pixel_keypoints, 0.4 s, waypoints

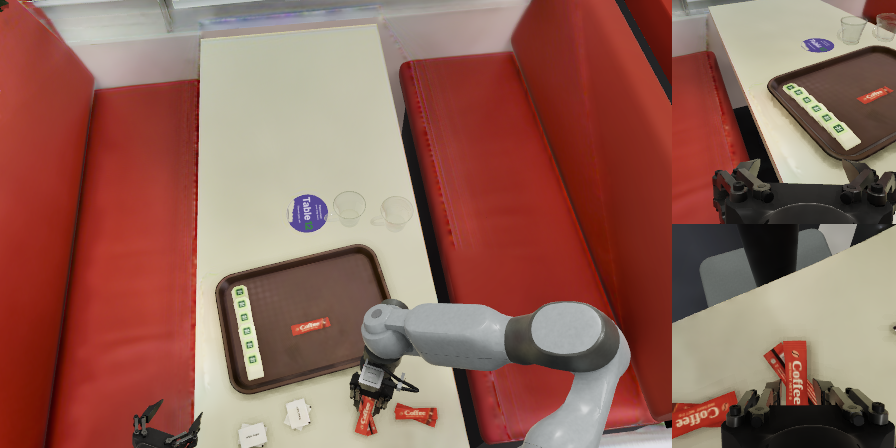R 67 416 1243, -8 72 69, -95 -26 16, 35. L -319 380 1151, 24 -38 89, 96 24 -15, 89. Camera 1308, -1 -50 -87

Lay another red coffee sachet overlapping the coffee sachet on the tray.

R537736501538782502522774500
